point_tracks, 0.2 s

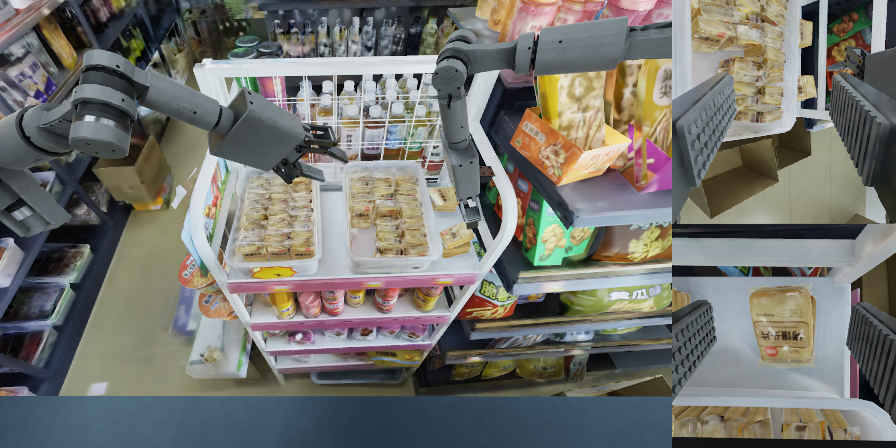R 285 -28 696, 38 56 73, 3 78 -62, 68. L -12 -102 559, 66 15 73, 70 -46 -54, 49. Base. Head 0 52. Camera 666, 0 -62 -79
0: (461.9, 173.7, 0.608)
1: (461.5, 196.5, 0.723)
2: (472.8, 227.2, 0.669)
10: (274.1, 142.1, 0.471)
11: (343.4, 154.0, 0.540)
12: (316.1, 176.2, 0.578)
base: (0.000, 0.000, 0.000)
head: (0.000, 0.902)

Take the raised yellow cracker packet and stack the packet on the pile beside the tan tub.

0: (462.8, 173.0, 0.606)
1: (462.3, 195.8, 0.721)
2: (473.9, 227.0, 0.666)
10: (274.1, 142.2, 0.471)
11: (343.7, 153.9, 0.540)
12: (315.9, 176.5, 0.578)
head: (0.000, 0.901)
